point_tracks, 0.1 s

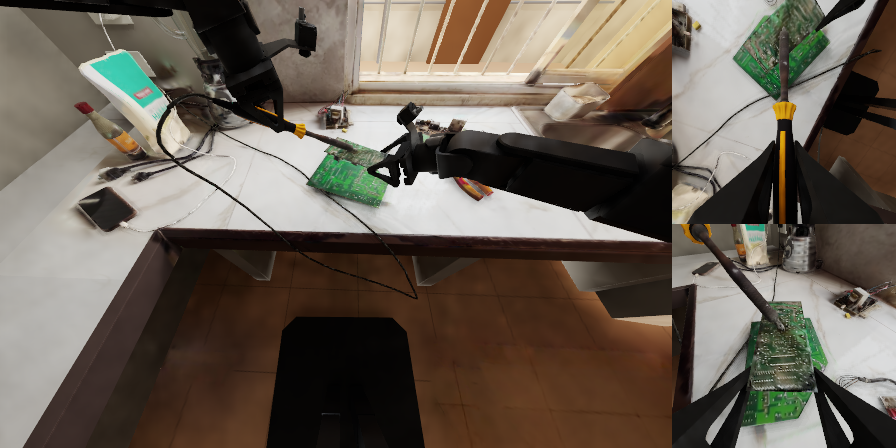R 100 -147 448, -75 -12 65, 51 -74 44, 65. L -107 -182 337, 20 45 87, 34 80 -49, 21. Base. Camera 402, -1 -51 -86
0: (432.7, 156.8, 0.370)
1: (370.5, 173.2, 0.429)
2: (385.0, 152.0, 0.467)
10: (230.1, 32.9, 0.232)
11: (278.7, 128.5, 0.327)
12: (274.4, 116.2, 0.347)
base: (0.000, 0.000, 0.000)

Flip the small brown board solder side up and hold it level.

0: (432.7, 156.7, 0.370)
1: (371.6, 171.7, 0.432)
2: (384.1, 153.3, 0.464)
10: (227.7, 31.1, 0.230)
11: (276.2, 124.5, 0.330)
12: (274.1, 118.5, 0.340)
